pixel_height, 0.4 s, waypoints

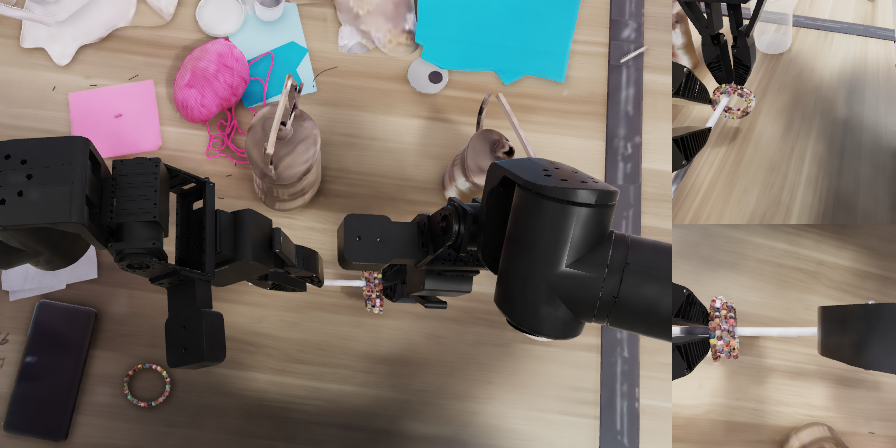R 70 895 205, -31 95 -2, -5 0 100, 7. L -33 836 199, 58 81 -3, -81 58 -9, 18. Camera 974, 0 96 30, 100 0 0

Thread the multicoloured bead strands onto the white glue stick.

R395283079500500500493 L270288164501501514506
